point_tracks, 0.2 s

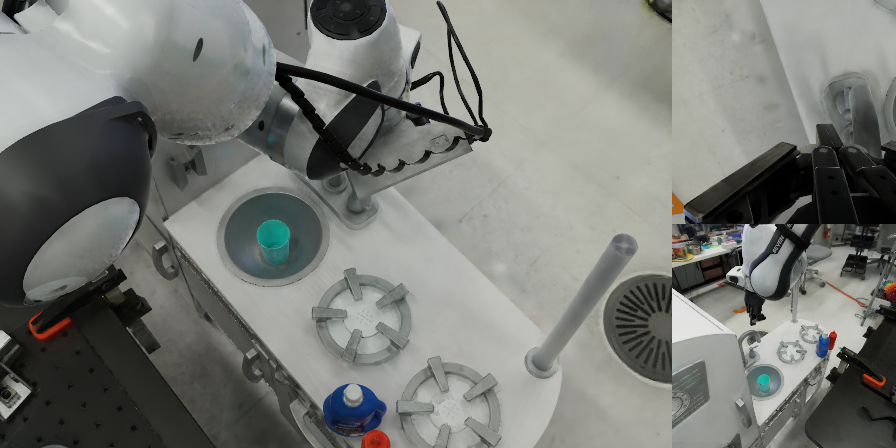R 63 -83 1041, 15 32 94, -91 41 0, 0. Camera 1052, 0 -47 -88
0: (375.1, 118.5, 0.929)
1: (391.6, 156.4, 1.041)
2: (377.5, 162.8, 1.041)

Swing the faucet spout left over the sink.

0: (363.2, 122.0, 0.947)
1: (381.4, 158.4, 1.060)
2: (367.3, 164.8, 1.060)
